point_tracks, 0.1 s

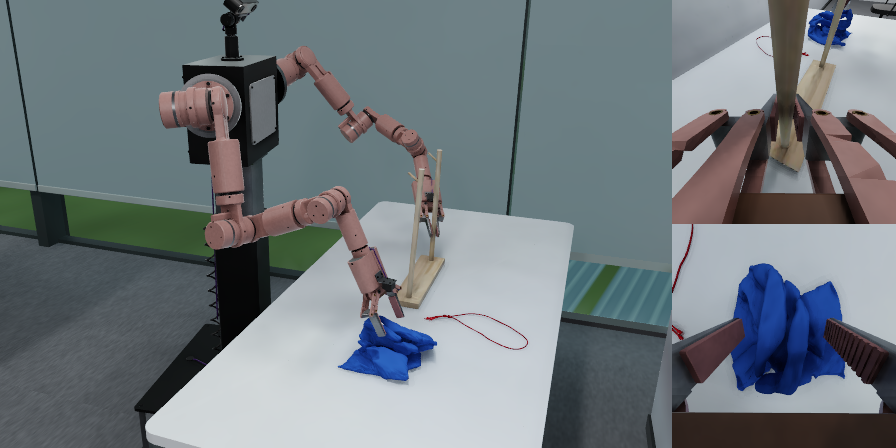R 131 241 1546, 38 91 16, -55 36 -75, 81. L 303 24 2039, 7 81 -58, -100 2 -8, 14. Base. Camera 843, 0 -94 -34
0: (372.9, 281.1, 1.526)
1: (402.1, 316.8, 1.584)
2: (381.3, 337.5, 1.508)
10: (428.2, 200.8, 2.108)
11: (428.5, 231.8, 2.037)
12: (439.4, 231.5, 2.040)
base: (0.000, 0.000, 0.000)

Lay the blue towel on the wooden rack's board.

0: (372.8, 285.4, 1.531)
1: (401.9, 320.8, 1.589)
2: (381.2, 341.8, 1.513)
10: (428.2, 200.8, 2.108)
11: (430.8, 231.7, 2.038)
12: (437.2, 231.5, 2.040)
